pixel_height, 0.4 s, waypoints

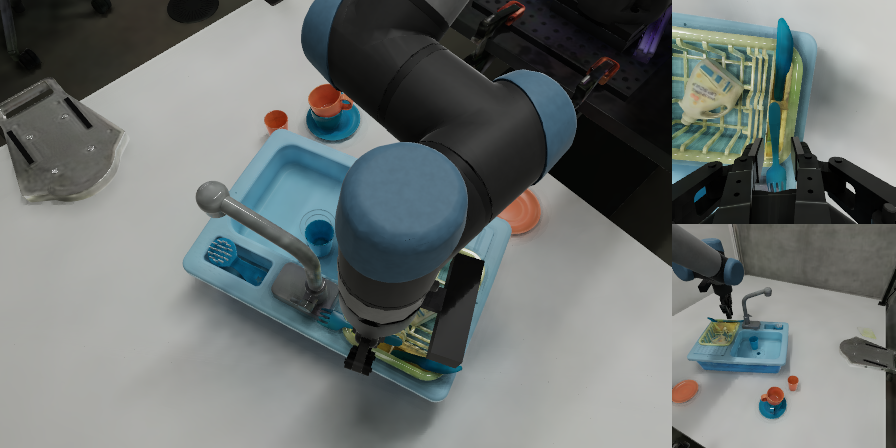R 31 528 133, -1 100 0, -33 0 -94, 25. Camera 685, -2 89 45, 100 2 0

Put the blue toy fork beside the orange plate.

R376331132500502499500
